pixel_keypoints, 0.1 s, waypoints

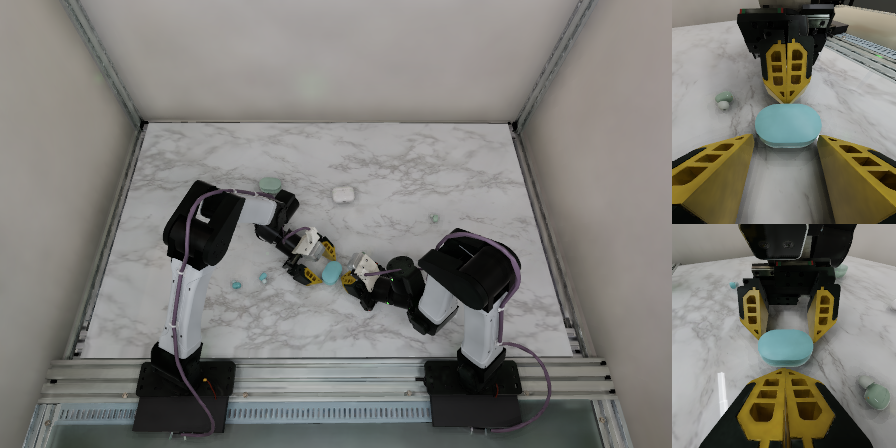R 21 134 1010, -81 -15 57, 46 -76 45, 0. L -25 113 1027, 79 60 16, -49 75 -44, 63. Camera 956, 1 -50 -86

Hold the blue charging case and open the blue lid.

R552599500507587499511577499 L451526501482587504497551501
